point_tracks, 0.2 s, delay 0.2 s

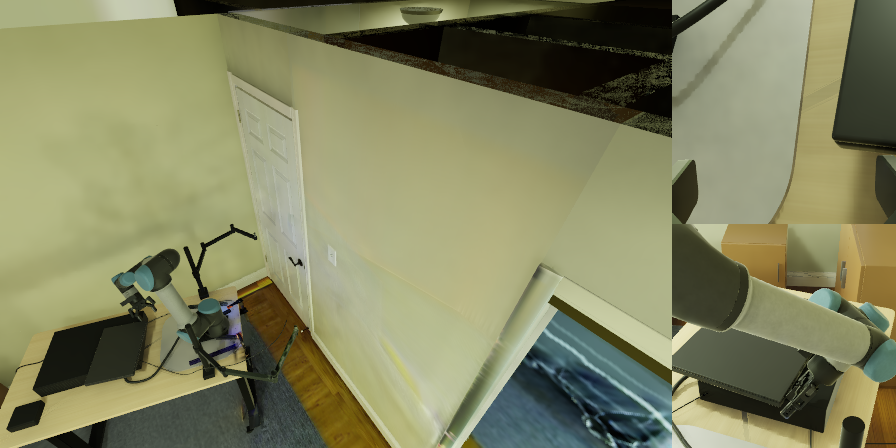R -1141 556 1954, 53 83 17, -82 55 -13, 85. Camera 1686, 0 -78 -63
0: (136.2, 299.8, 1.934)
1: (156.4, 310.3, 1.961)
2: (140.8, 320.5, 1.947)

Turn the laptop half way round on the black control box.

0: (133.9, 295.2, 1.913)
1: (154.3, 306.0, 1.940)
2: (138.6, 316.2, 1.926)
